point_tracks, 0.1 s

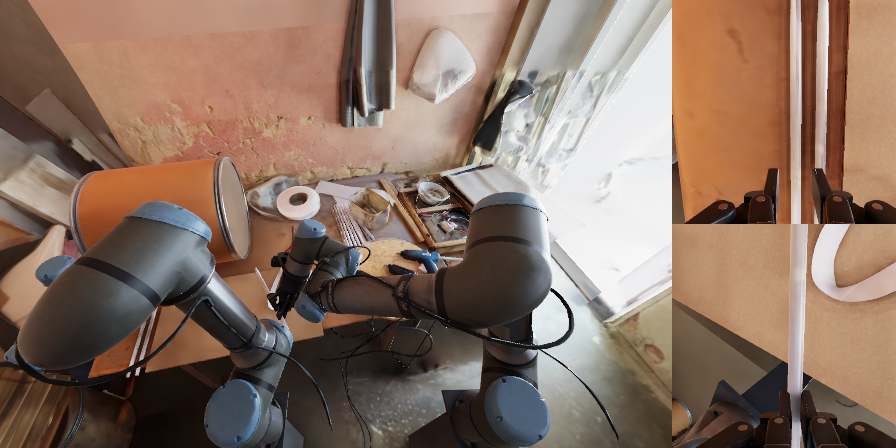R -170 282 830, -34 87 36, 78 4 63, 11. L -670 323 861, 2 68 73, 98 -16 12, 28. Camera 911, -1 -69 -72
0: (292.2, 284.2, 0.787)
1: (277.0, 315.3, 0.820)
2: (285.9, 313.6, 0.839)
10: (104.7, 307.0, 0.774)
11: (136.8, 322.4, 0.864)
12: (120.9, 325.4, 0.859)

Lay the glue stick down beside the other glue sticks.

0: (292.0, 284.1, 0.786)
1: (278.3, 314.9, 0.823)
2: (284.2, 313.8, 0.836)
10: (107.6, 306.9, 0.776)
11: (140.1, 321.9, 0.867)
12: (124.4, 325.0, 0.862)
